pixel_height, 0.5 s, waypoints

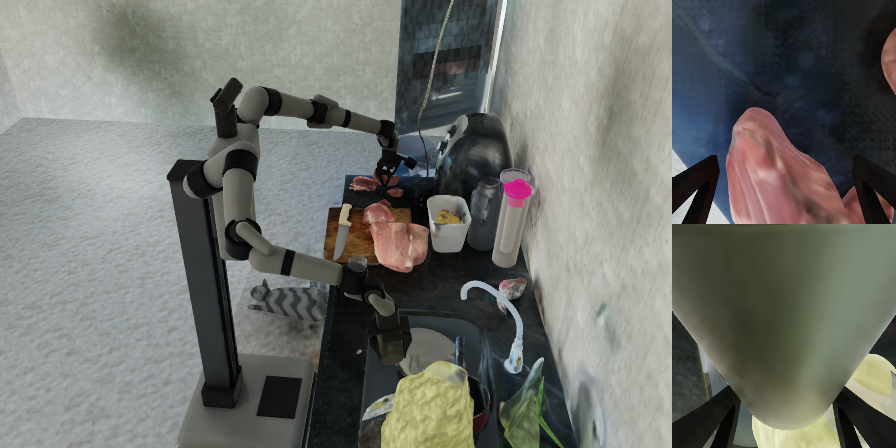R 143 1125 1054, 13 97 -21, 99 -13 4, 58. L 204 1169 2018, 0 100 0, -38 0 -92, 83. Camera 1339, 0 56 83, 100 0 0

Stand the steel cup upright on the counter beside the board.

R374350227552539473459 L388179170500500500501
